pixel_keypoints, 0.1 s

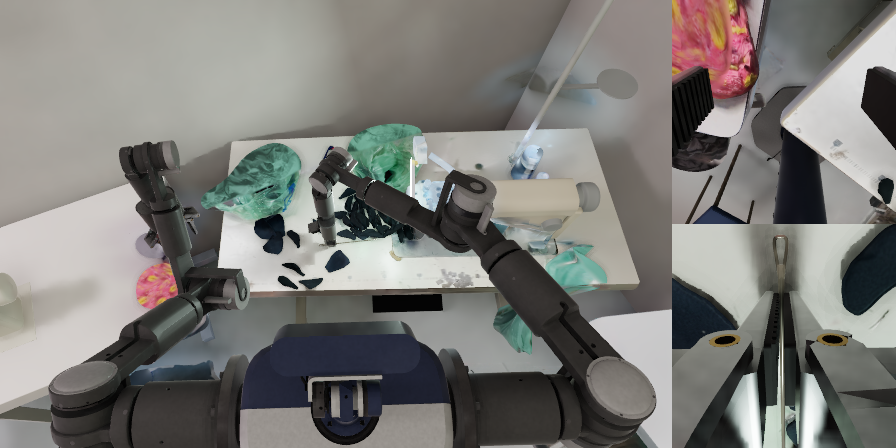R -13 53 1316, 7 44 90, -10 -89 44, 2. L -406 44 1182, 1 51 86, 75 -58 33, 74. Camera 1221, -2 -44 -90

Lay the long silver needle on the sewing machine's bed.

R492500499496530500495524497 L331489500
